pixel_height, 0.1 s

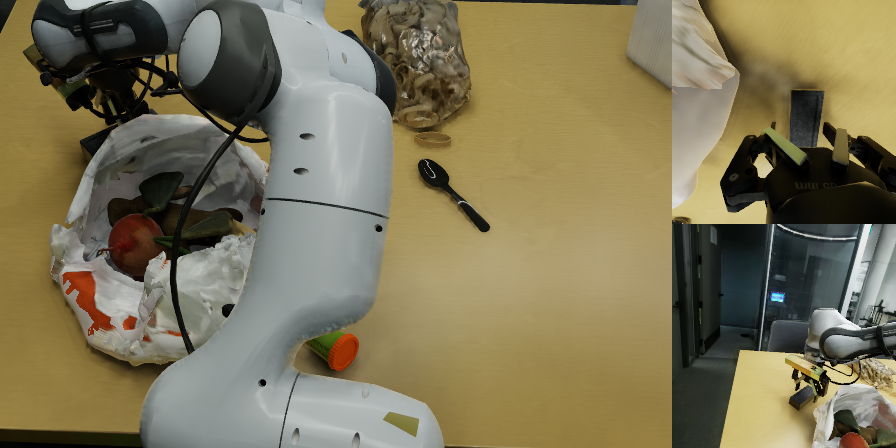R -320 939 1051, -1 100 -2, -61 1 79, 83. Camera 967, 0 73 68, 100 0 0

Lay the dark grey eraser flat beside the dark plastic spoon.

R126140016502501498499
